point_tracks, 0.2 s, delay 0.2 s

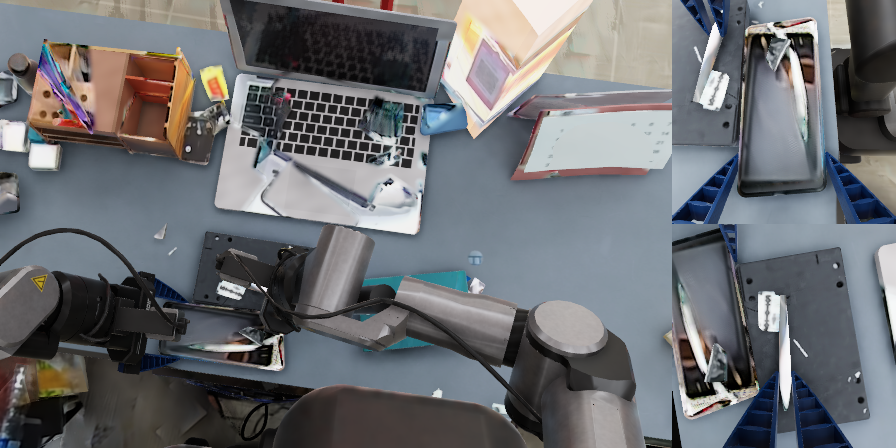R -88 103 1137, -33 12 94, 28 -93 22, 12. L -242 158 1141, 58 24 78, -11 97 -22, 81. Camera 1163, 0 -22 -98
0: (299.9, 289.4, 1.025)
1: (274.1, 302.8, 1.134)
2: (280.5, 282.6, 1.141)
10: (110.1, 318.1, 1.048)
11: (169.7, 363.5, 1.130)
12: (180.2, 296.0, 1.152)

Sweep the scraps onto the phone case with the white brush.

0: (295.9, 307.3, 1.020)
1: (271.9, 323.4, 1.127)
2: (274.6, 303.8, 1.134)
10: (110.0, 318.2, 1.048)
11: (171.8, 349.8, 1.135)
12: (178.0, 309.5, 1.148)
